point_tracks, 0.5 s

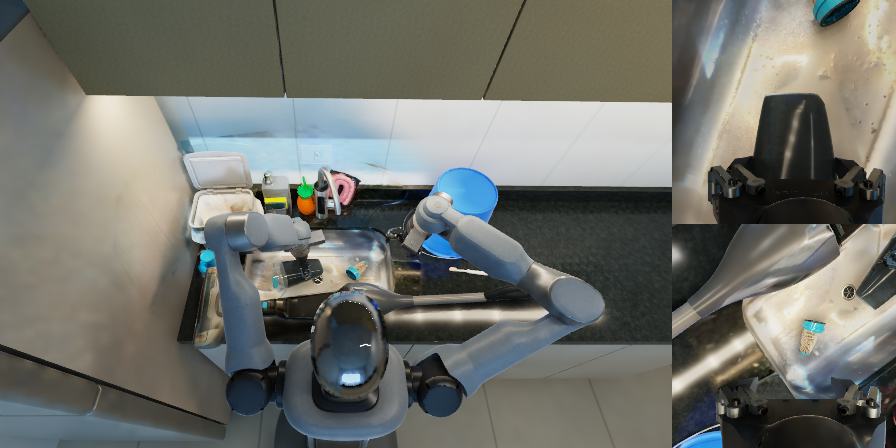R 205 85 1179, -16 37 91, -82 -56 8, 80. L -126 183 1400, 0 52 85, 32 81 -49, 87. Camera 1204, 2 -56 -83
0: (410.1, 237.4, 1.069)
1: (409.9, 257.9, 1.175)
2: (384.9, 241.0, 1.183)
10: (301.6, 256.8, 1.298)
11: (308.1, 282.0, 1.374)
12: (300.6, 258.5, 1.427)

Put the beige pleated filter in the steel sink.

0: (410.0, 237.4, 1.069)
1: (410.0, 258.0, 1.175)
2: (384.8, 241.0, 1.183)
10: (302.7, 262.2, 1.349)
11: (307.5, 285.0, 1.426)
12: (301.8, 266.8, 1.471)
